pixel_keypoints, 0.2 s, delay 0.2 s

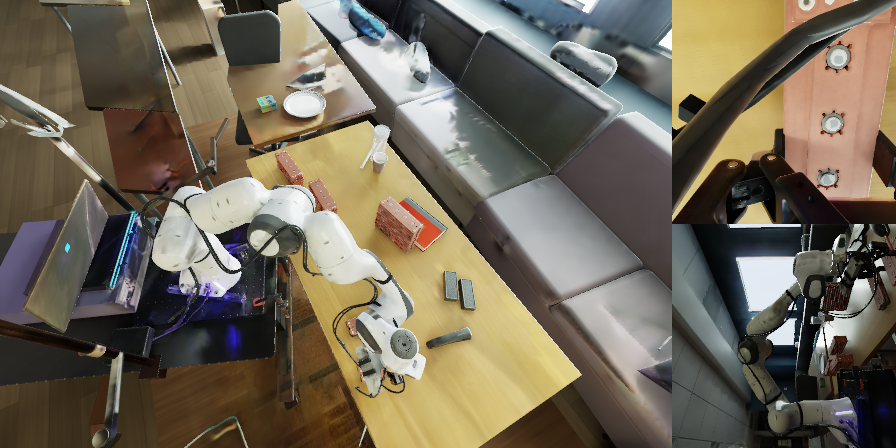R 171 483 1020, 1 55 84, -31 -79 52, 61. Camera 1173, 1 -54 -84

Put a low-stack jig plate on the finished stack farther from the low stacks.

R555701509551718520547700499
